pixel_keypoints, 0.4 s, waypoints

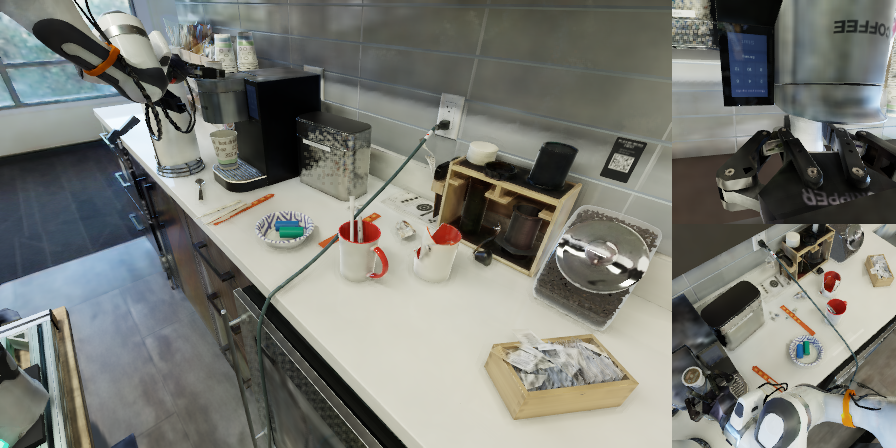R -348 -440 985, 61 -26 75, -78 -35 51, 44. Camera 515, 1 -84 -54

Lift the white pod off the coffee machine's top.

R341265495388272493373269498
